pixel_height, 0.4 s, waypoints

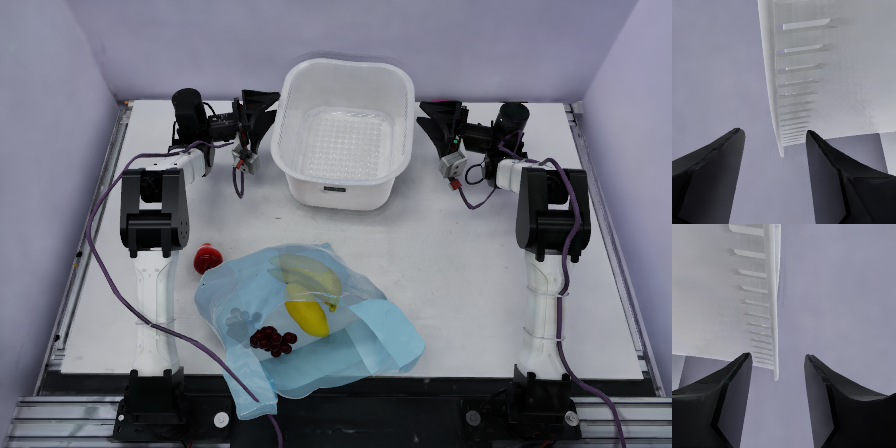R 181 822 761, -97 0 26, 0 -100 0, 41. L -136 821 785, 98 0 19, 0 100 -1, 44. Camera 974, -1 86 51, 100 1 0

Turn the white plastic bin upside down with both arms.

R414116144498502501499 L282106152499497500499
